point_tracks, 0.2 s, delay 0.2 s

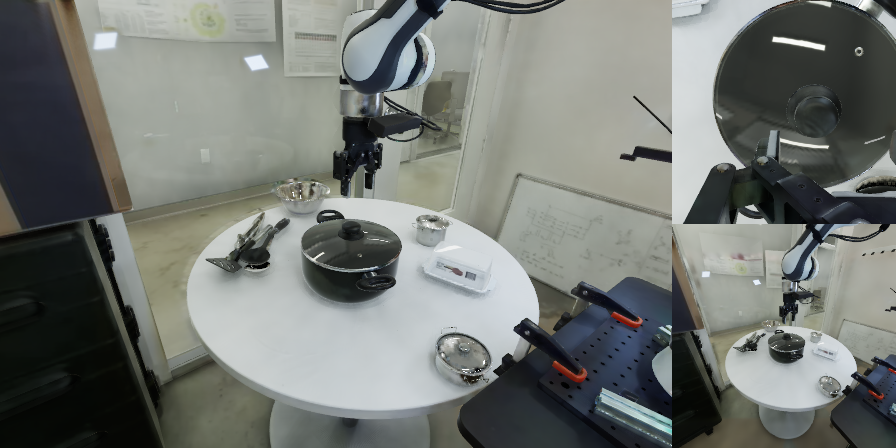R 48 -72 754, -1 90 43, -69 30 -66, 77. Camera 520, 2 -89 -45
0: (359.7, 137.9, 0.703)
1: (370.9, 187.1, 0.786)
2: (342.8, 197.4, 0.721)

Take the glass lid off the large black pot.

0: (355.3, 142.5, 0.714)
1: (366.5, 189.9, 0.799)
2: (338.4, 200.7, 0.736)
